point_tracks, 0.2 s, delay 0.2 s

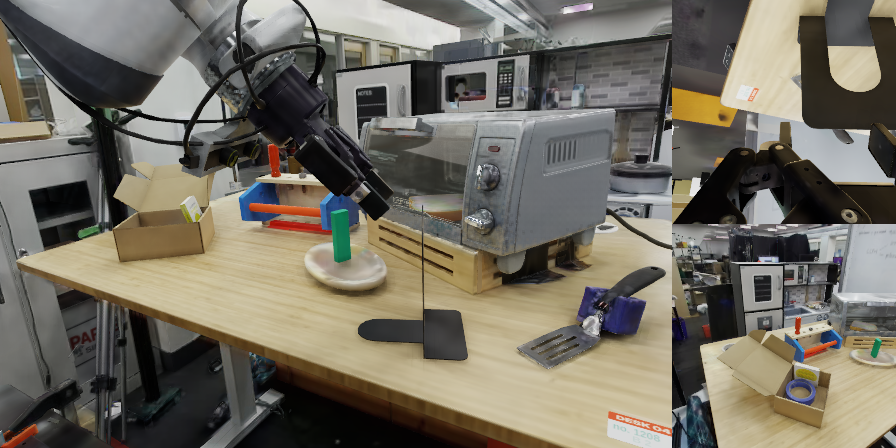R 49 -24 458, 71 70 8, 18 -29 94, 57. Camera 296, -7 -96 -29
0: (301.8, 121.5, 0.448)
1: (377.8, 211.0, 0.422)
2: (383.8, 193.4, 0.494)

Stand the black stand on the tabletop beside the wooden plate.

0: (300.3, 120.8, 0.447)
1: (376.3, 210.5, 0.421)
2: (382.6, 192.8, 0.494)
